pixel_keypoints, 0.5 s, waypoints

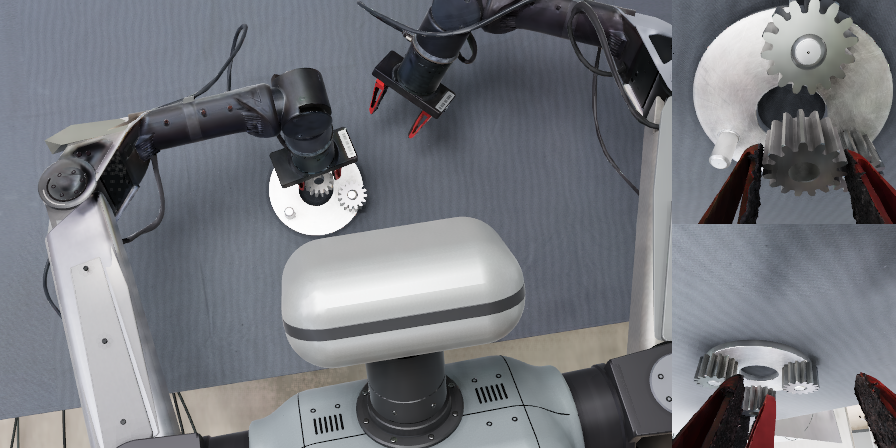R 80 -147 1275, -30 55 78, 81 58 -10, 55. L -24 -61 1287, 7 33 94, 94 -35 6, 42. Camera 1314, 0 -17 -99

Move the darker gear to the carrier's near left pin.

R589256500534320500580368500 L457398479473446480459454482
